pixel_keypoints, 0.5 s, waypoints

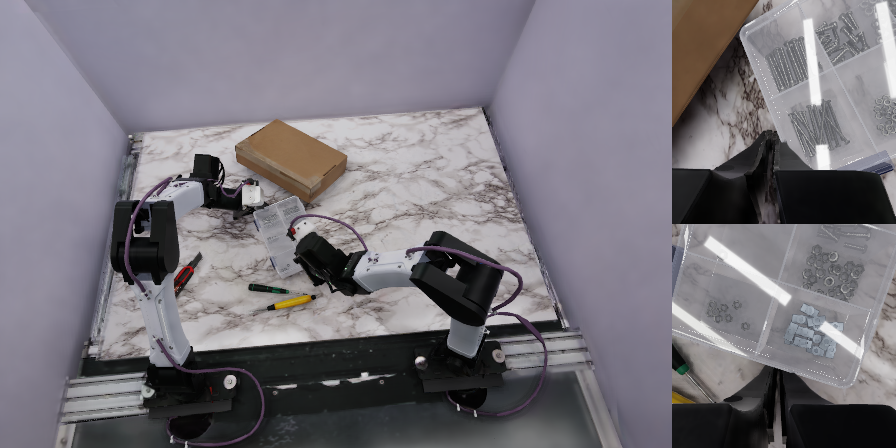R -64 112 997, -47 -10 88, 73 -60 32, 0. L -198 -48 1077, 86 9 50, 4 97 -25, 0. Camera 949, -2 -48 -88

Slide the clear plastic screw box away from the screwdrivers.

R532560498498552488503543490 L399496466443499471442489473
